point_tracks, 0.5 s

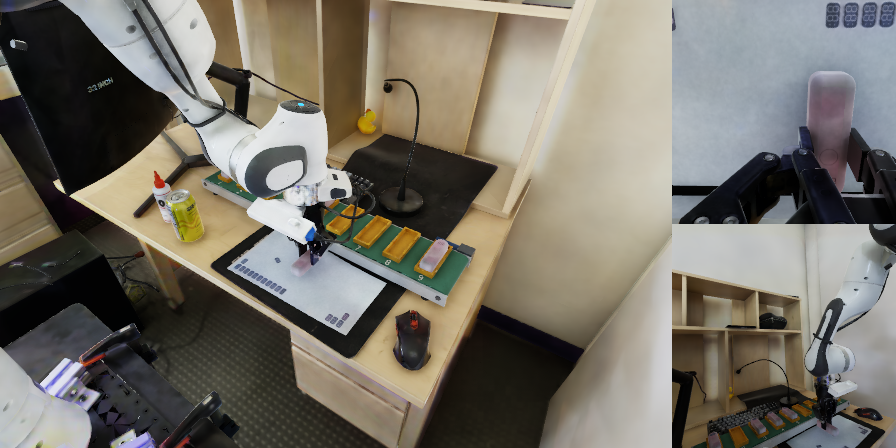R -61 71 834, -1 77 64, -81 -38 45, 30. Camera 632, -1 -77 -64
0: (306.3, 213.6, 0.757)
1: (317.4, 260.6, 0.822)
2: (300.2, 251.2, 0.845)

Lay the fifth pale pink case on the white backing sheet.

0: (295.4, 220.4, 0.754)
1: (302.9, 264.5, 0.826)
2: (296.0, 260.5, 0.835)
